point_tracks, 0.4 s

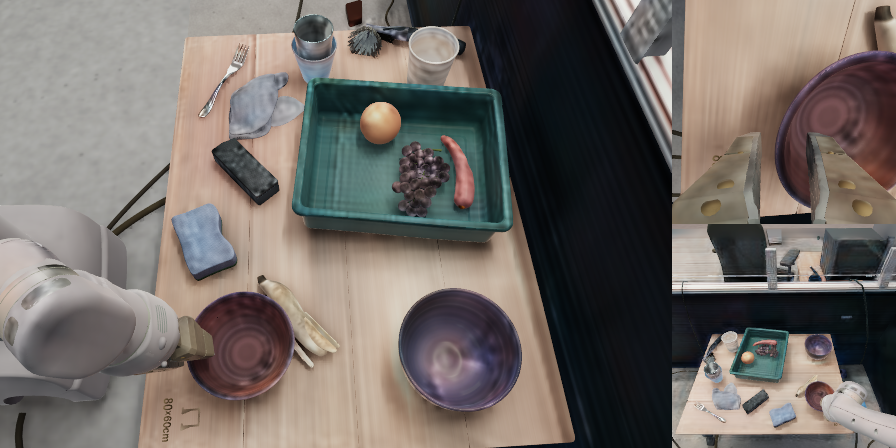R -194 169 654, 25 39 89, 94 -33 -12, 32. Camera 724, 0 -45 -89
0: (135.2, 334.0, 0.548)
1: (172.8, 357.0, 0.657)
2: (208.2, 345.0, 0.651)

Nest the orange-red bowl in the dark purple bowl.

0: (136.0, 334.3, 0.549)
1: (174.8, 356.6, 0.658)
2: (207.1, 345.7, 0.653)
